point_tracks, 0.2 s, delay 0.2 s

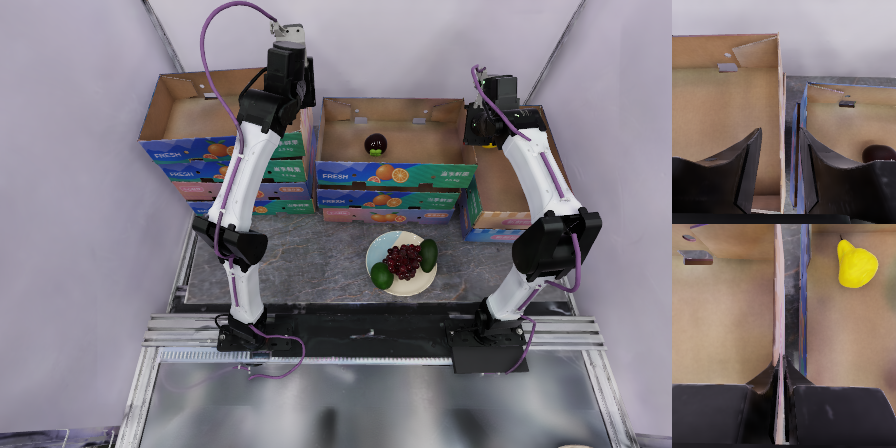R 353 -229 894, 7 -29 95, 100 3 -6, 3. L -90 -316 798, 1 -61 79, 100 -3 -3, 36. Camera 955, -5 -49 -87
0: (484.9, 140.2, 0.779)
1: (464.3, 137.7, 0.895)
2: (473.3, 137.8, 0.893)
10: (292.7, 108.1, 0.704)
11: (310.1, 90.4, 0.797)
12: (286.5, 91.3, 0.799)

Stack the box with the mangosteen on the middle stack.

0: (485.9, 137.0, 0.775)
1: (466.0, 132.6, 0.889)
2: (473.8, 132.8, 0.888)
10: (292.9, 111.4, 0.709)
11: (309.2, 95.4, 0.806)
12: (286.0, 96.7, 0.808)
